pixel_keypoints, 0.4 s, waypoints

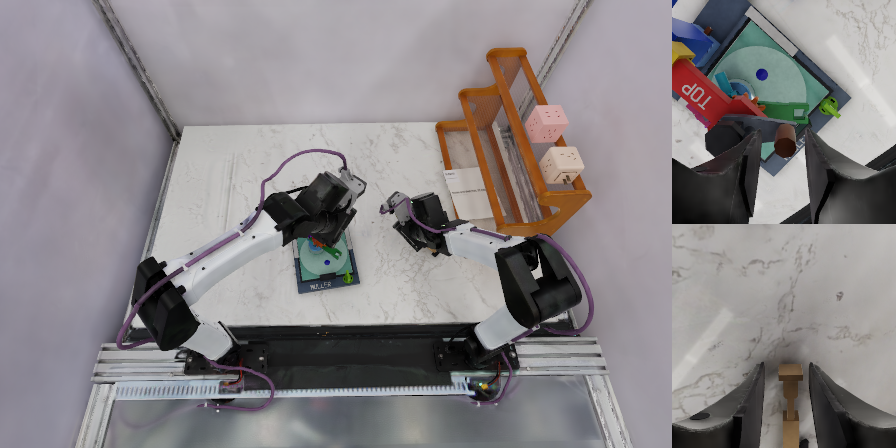R 225 31 1054, -18 -9 98, 69 -72 7, 30. L -8 20 877, 37 1 93, 78 55 -31, 30. Camera 953, -1 -50 -87

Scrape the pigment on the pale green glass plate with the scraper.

R597523498571526498585504499 L475515500506524498488505501
